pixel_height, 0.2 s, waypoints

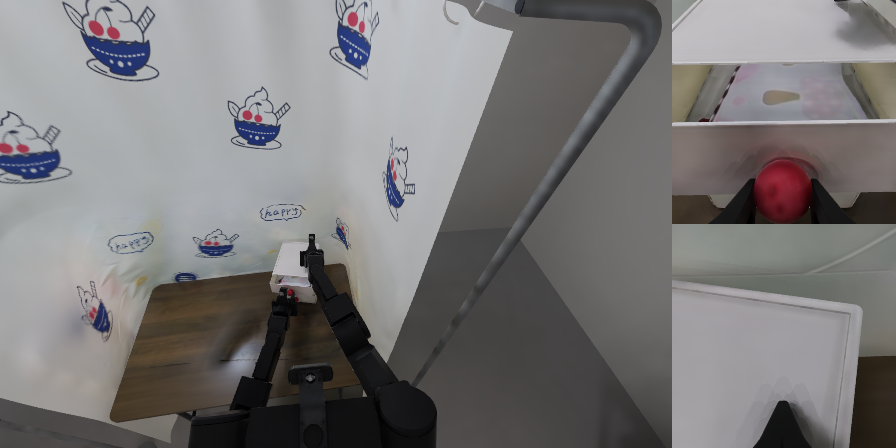R -127 1037 799, -20 65 73, 98 14 15, 0. L -204 1086 625, 11 34 93, 99 1 -12, 28. Camera 1276, -1 72 69, 100 1 0

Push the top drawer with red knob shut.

R310257228498499500500 L292287188500500500492
